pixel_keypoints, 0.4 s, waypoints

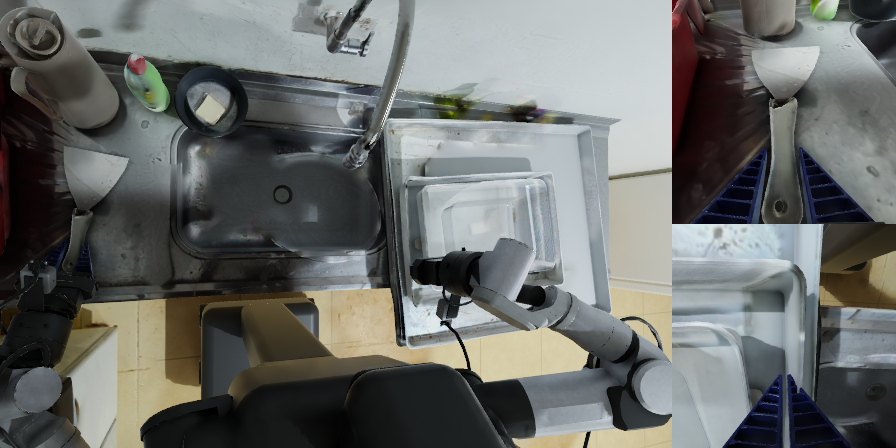R 186 101 913, -32 10 94, -94 7 -33, 7. L -518 42 757, -5 -84 55, 94 15 31, 34. Camera 897, 31 -2 -95

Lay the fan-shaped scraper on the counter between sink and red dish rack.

R608564492585562495572564492 L222617506264536512220529502
